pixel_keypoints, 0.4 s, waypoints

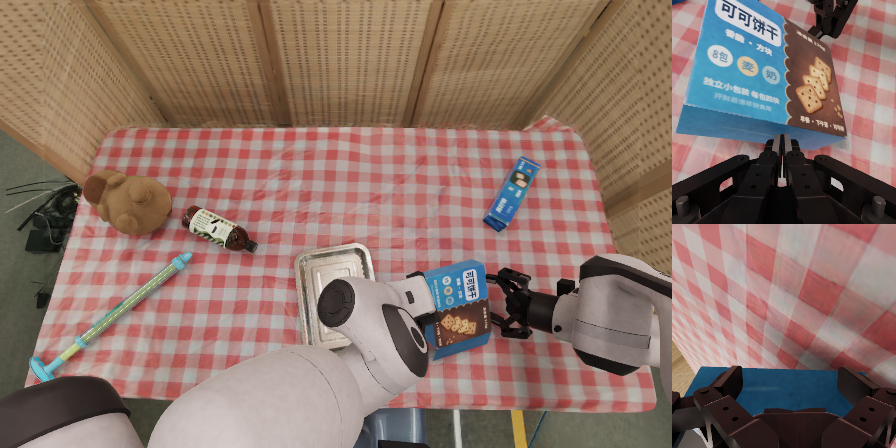R 338 166 830, -63 -9 77, 15 96 24, 85. L 179 193 780, 55 25 80, 24 87 -44, 2. Camera 884, 0 -36 -93

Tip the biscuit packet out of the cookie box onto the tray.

R683622521626578513631634512 L570604503597618498594608495
